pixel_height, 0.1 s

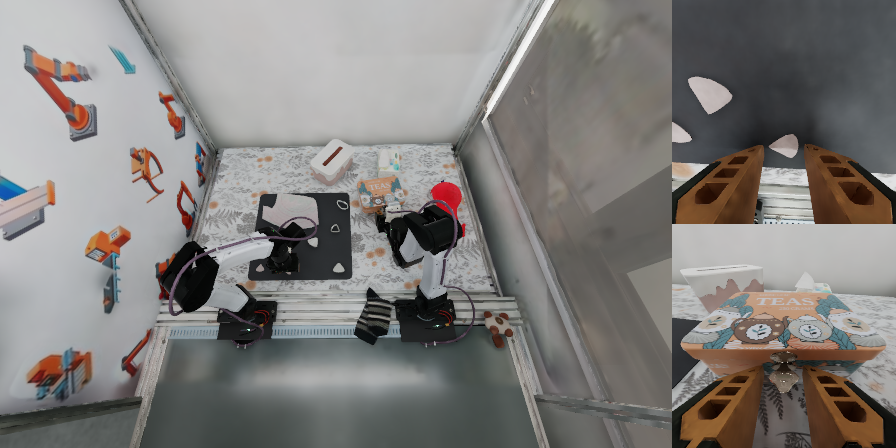R 181 909 556, -15 28 95, 99 0 16, 36. L -195 936 322, -1 100 -1, 100 1 7, 38. Camera 954, -1 88 48, 100 2 0

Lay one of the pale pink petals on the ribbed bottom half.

R385211044500500500499 L288269019501500499500
